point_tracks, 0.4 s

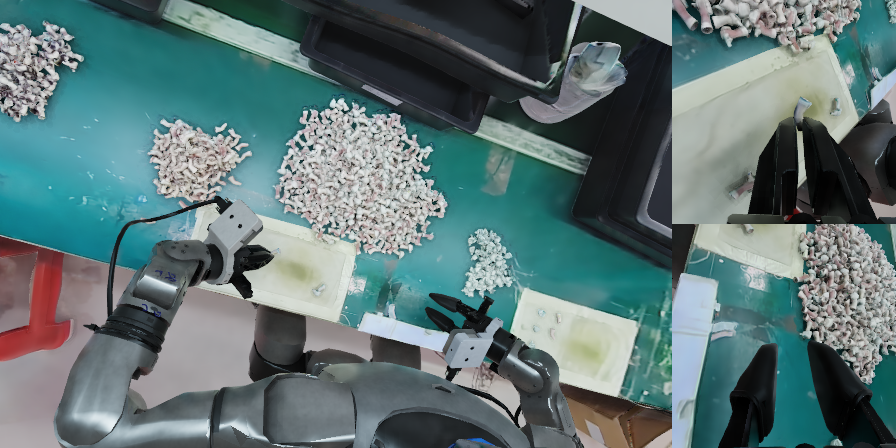R 154 128 697, -74 -44 51, 28 -89 -36, 20. L -106 48 667, 58 -2 81, 65 61 -45, 5. Camera 735, 20 0 -98
0: (502.5, 347.5, 0.636)
1: (427.9, 314.2, 0.704)
2: (436.9, 293.4, 0.689)
10: (201.1, 263.0, 0.570)
11: (271.3, 260.8, 0.662)
12: (261.9, 250.3, 0.673)

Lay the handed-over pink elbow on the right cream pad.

0: (472.5, 333.8, 0.627)
1: (396.7, 304.4, 0.688)
2: (401.7, 285.4, 0.664)
10: (251.4, 251.2, 0.590)
11: (312.3, 273.6, 0.672)
12: (307.2, 262.7, 0.685)
